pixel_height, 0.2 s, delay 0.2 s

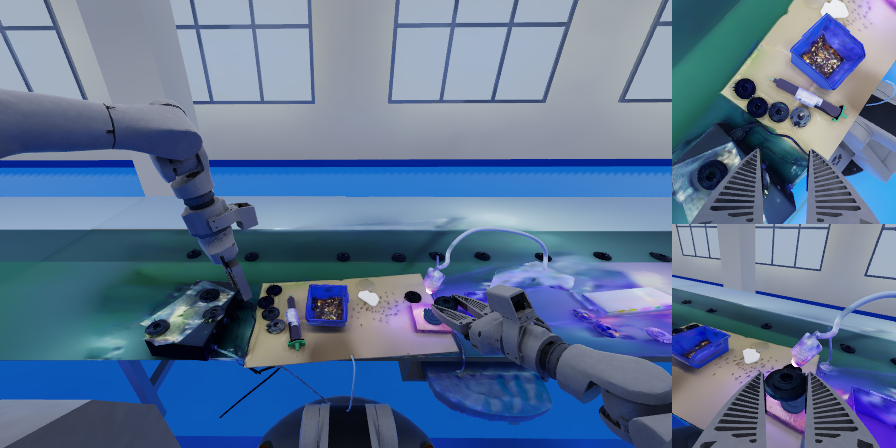R 265 476 489, -31 39 87, 92 -12 38, 55. L -240 453 525, 14 99 7, 65 -4 -75, 61. Base. Camera 602, 0 46 89, 100 0 0

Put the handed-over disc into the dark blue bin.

R493314114493525507475 L218294130497507508502 B500500500
